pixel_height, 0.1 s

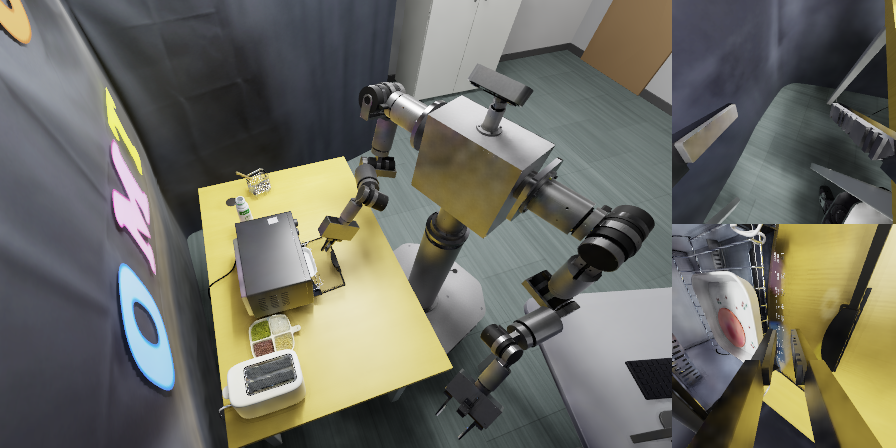R -44 1167 788, -49 83 -27, 80 55 25, 13. L 350 1211 173, -55 67 -50, -65 3 76, 78. Base. Camera 1283, 0 79 62, 100 0 0

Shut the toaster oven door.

R333242106488494507489 L450423072500500500500 B500500500
